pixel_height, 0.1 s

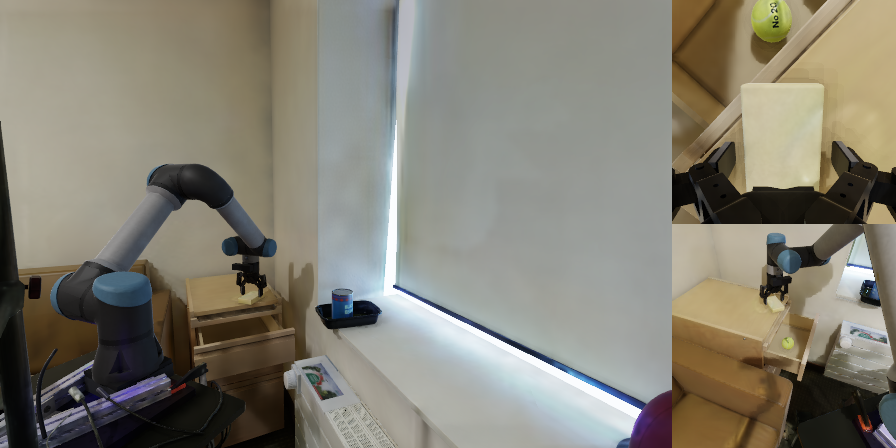R -384 516 1472, 0 100 0, -95 0 32, 84. Camera 531, 0 13 99, 100 -1 0

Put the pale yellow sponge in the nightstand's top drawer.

R252296007500501500460
